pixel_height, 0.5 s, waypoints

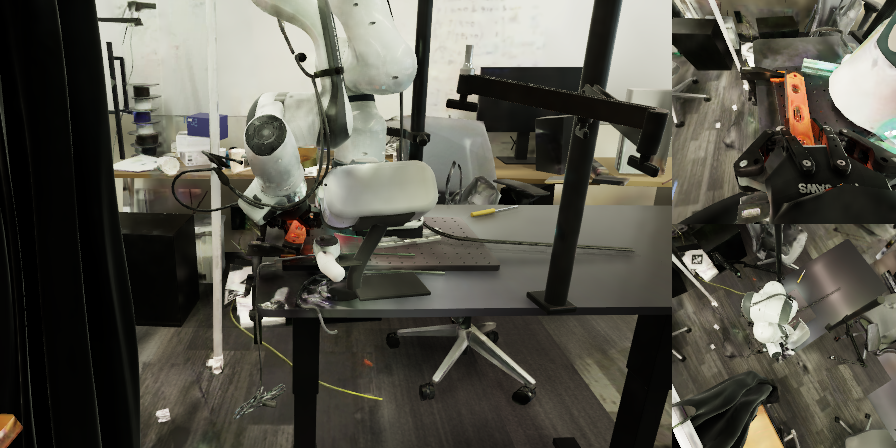R -81 381 1090, 9 71 70, 99 -3 -10, 37. Camera 435, 0 32 95, 100 0 0

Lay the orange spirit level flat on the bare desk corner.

R275190116501560499464
